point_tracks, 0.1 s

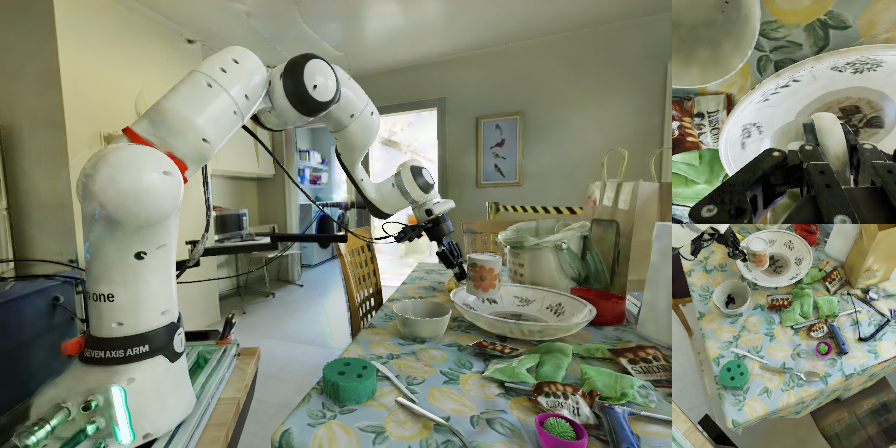R 341 138 883, 41 89 -19, 58 -10 81, 17. Camera 355, -4 -100 -8
0: (441.1, 235.3, 0.905)
1: (460.0, 276.7, 0.868)
2: (463.7, 273.6, 0.898)

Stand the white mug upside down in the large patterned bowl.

0: (458.0, 238.1, 0.900)
1: (481.3, 277.7, 0.874)
2: (481.5, 276.0, 0.892)
